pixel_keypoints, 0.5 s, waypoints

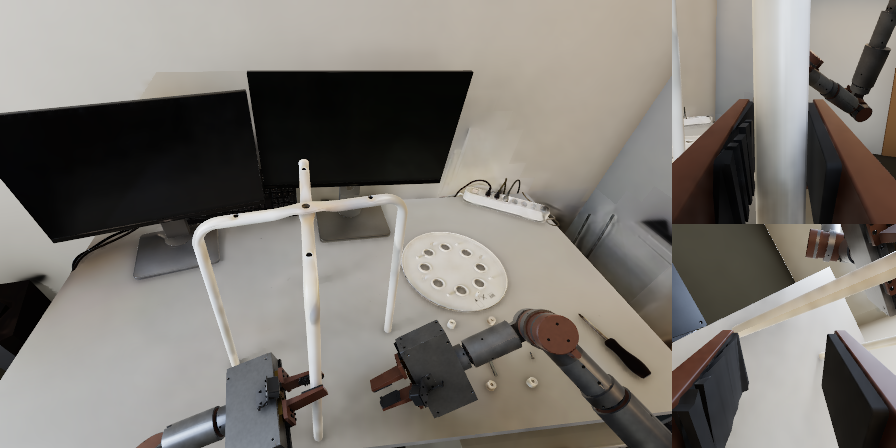R 84 301 571, -89 45 8, -46 -87 -17, 33. L -32 257 515, 93 -36 2, 25 60 -76, 19. Base. Head 0 42. Camera 761, 1 -75 -67

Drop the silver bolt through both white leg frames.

R637703552617761626595753633 L411779500482747515479729486 B500500500 E500499
